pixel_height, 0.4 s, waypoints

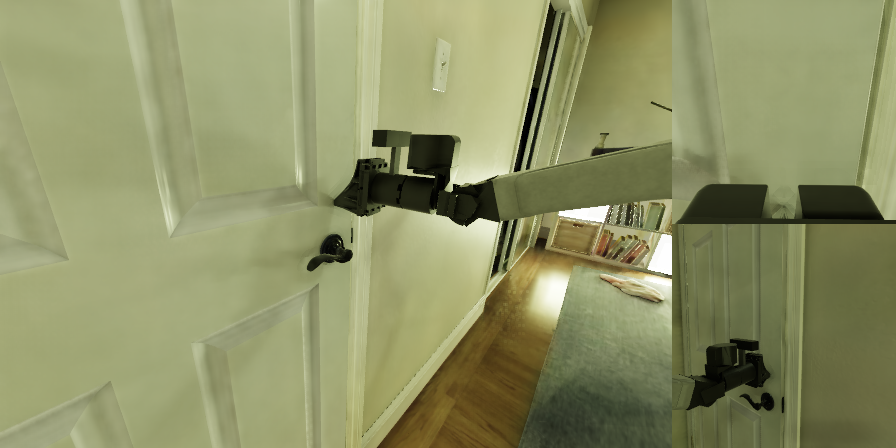R 6 127 524, -78 -2 62, 62 1 78, 0. Camera 315, 0 31 95, 100 0 0

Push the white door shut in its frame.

R335214162499499496500
